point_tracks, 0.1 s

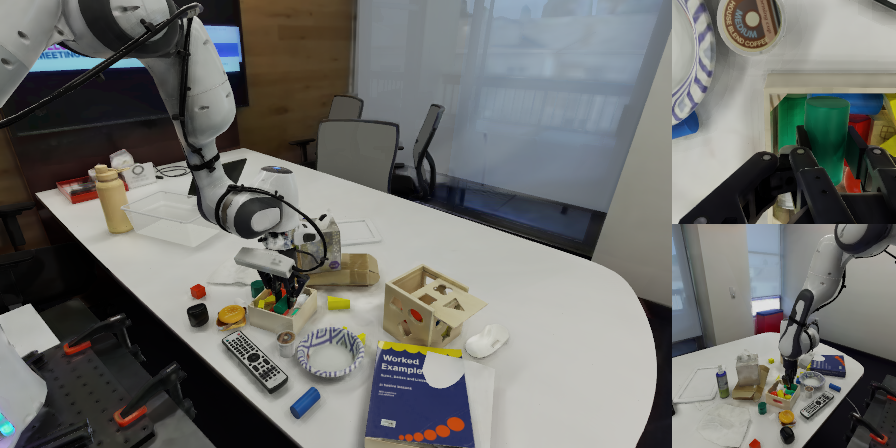R -129 196 943, -1 91 41, -91 -18 37, 30. Camera 659, -1 -90 -43
0: (282.3, 260.2, 0.894)
1: (293.2, 304.5, 0.934)
2: (276.2, 299.4, 0.952)

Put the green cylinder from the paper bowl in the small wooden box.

0: (285.7, 265.8, 0.907)
1: (292.2, 307.1, 0.954)
2: (285.4, 305.2, 0.962)
